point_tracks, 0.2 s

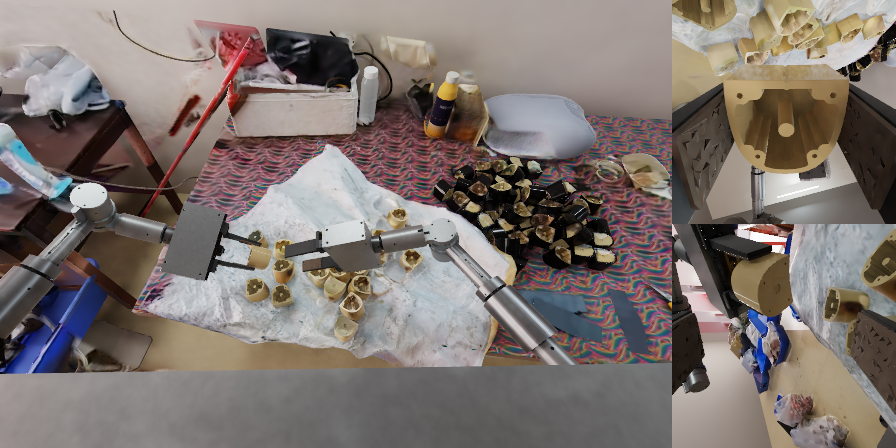R -77 74 684, -95 20 25, 32 45 84, 78. L -185 70 703, 92 27 27, 19 -94 29, 46. Base. Camera 758, 0 -59 -81
0: (353.8, 248.5, 0.654)
1: (289.9, 249.8, 0.643)
2: (308.8, 266.2, 0.725)
10: (194.9, 241.8, 0.671)
11: (255.8, 241.5, 0.713)
12: (247.8, 270.5, 0.694)
base: (0.000, 0.000, 0.000)

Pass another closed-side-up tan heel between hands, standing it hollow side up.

0: (355.9, 246.4, 0.645)
1: (291.9, 249.6, 0.648)
2: (314.8, 268.3, 0.722)
10: (190.1, 238.2, 0.666)
11: (247.4, 251.9, 0.712)
12: (244.3, 260.6, 0.706)
base: (0.000, 0.000, 0.001)
